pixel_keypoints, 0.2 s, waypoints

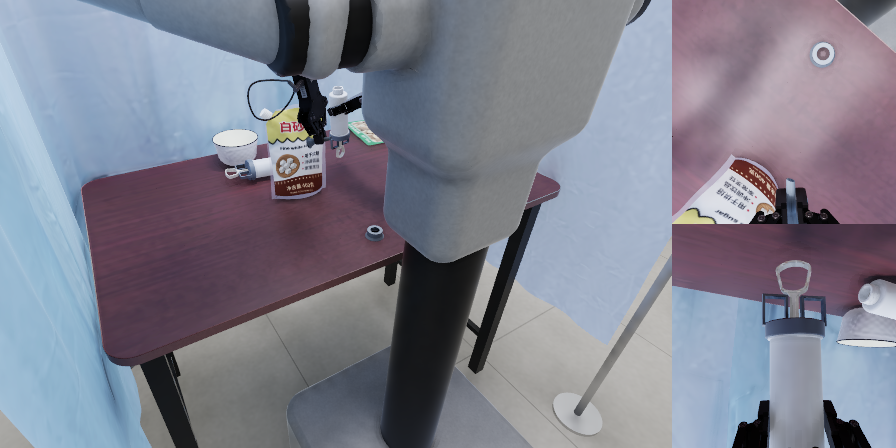R 9 -279 965, -64 1 77, -66 50 -56, 43. L -30 -166 777, 21 79 58, -30 62 -73, 7. Camera 483, 1 -82 -57

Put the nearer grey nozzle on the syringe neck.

R539309500510323496497333504 L462237497485333499488327493
